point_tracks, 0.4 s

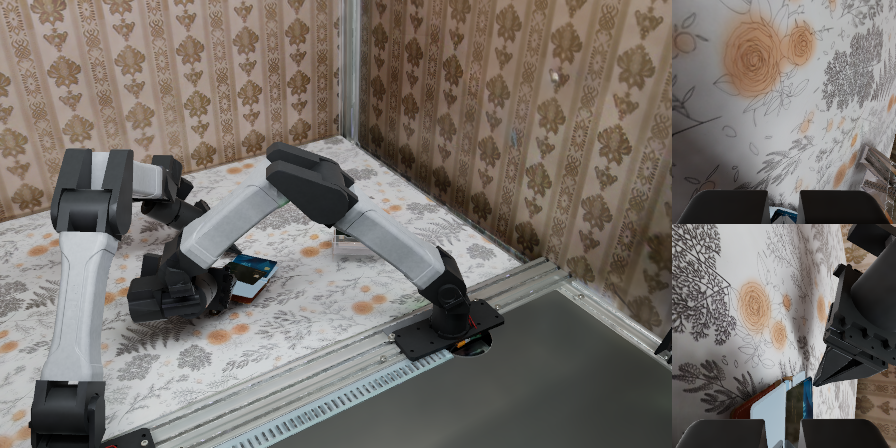R -194 107 1185, -3 -12 99, 18 -98 -11, 1. L -200 53 1265, 65 39 65, 60 -79 -13, 0. Camera 762, 0 -84 -55
0: (223.2, 295.5, 1.066)
1: (231.9, 286.2, 1.186)
2: (233.7, 275.4, 1.183)
10: (188.0, 227.1, 1.188)
11: (239.1, 246.6, 1.264)
12: (233.2, 254.4, 1.267)

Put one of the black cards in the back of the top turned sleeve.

0: (227.6, 292.3, 1.075)
1: (237.7, 283.1, 1.195)
2: (239.3, 272.9, 1.193)
10: (186.7, 228.6, 1.188)
11: (237.2, 248.7, 1.265)
12: (231.3, 256.4, 1.267)
